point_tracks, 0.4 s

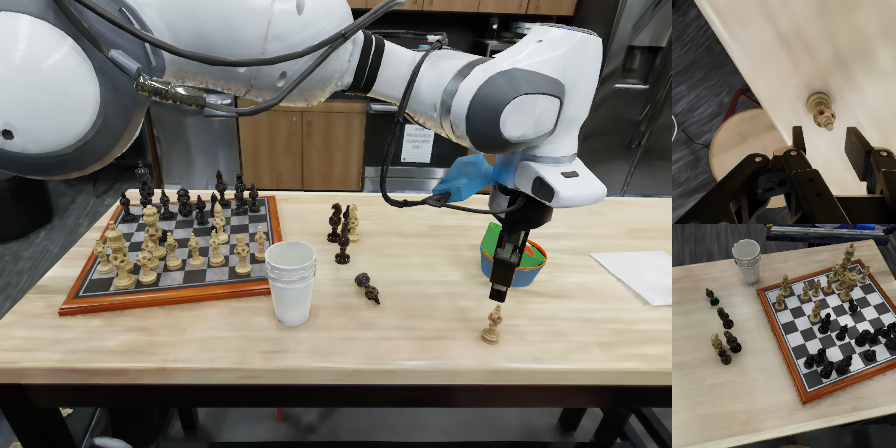R 240 92 606, -2 88 48, 49 -41 77, 36. Camera 481, 3 -87 -49
0: (519.7, 213.6, 0.549)
1: (496.7, 297.0, 0.585)
2: (503.5, 276.9, 0.628)

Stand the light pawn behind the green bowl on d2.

0: (522.9, 221.2, 0.560)
1: (499.7, 301.9, 0.598)
2: (505.9, 281.2, 0.641)
